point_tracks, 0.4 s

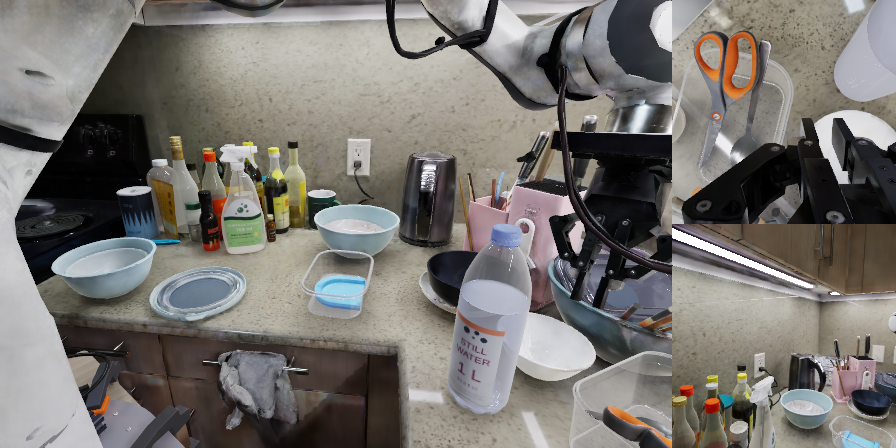R 306 85 419, -29 96 6, -61 -23 76, 18. Camera 400, 0 -93 -36
0: (623.5, 198.9, 0.411)
1: (608.4, 300.6, 0.405)
2: (572.1, 288.5, 0.433)

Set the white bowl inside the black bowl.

0: (552.3, 194.3, 0.475)
1: (566.4, 284.5, 0.453)
2: (533.7, 281.1, 0.478)
